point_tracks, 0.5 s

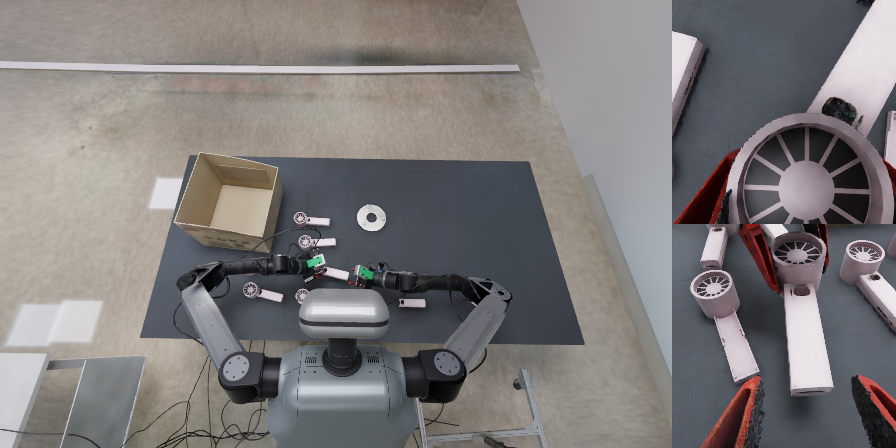R 67 207 1123, -81 0 59, 28 -88 39, 47. L -78 182 1179, 52 17 84, 31 88 -36, 57. Camera 1246, 2 -39 -92
0: (380.7, 280.2, 1.052)
1: (351.0, 285.0, 1.110)
2: (355.4, 268.7, 1.136)
10: (298.8, 267.1, 1.079)
11: (319.7, 277.2, 1.165)
12: (314.4, 259.6, 1.193)

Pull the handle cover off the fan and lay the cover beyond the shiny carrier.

0: (380.8, 280.2, 1.052)
1: (351.0, 285.1, 1.110)
2: (355.4, 268.6, 1.136)
10: (311.2, 269.9, 1.073)
11: (330.1, 276.0, 1.164)
12: (328.0, 267.4, 1.178)
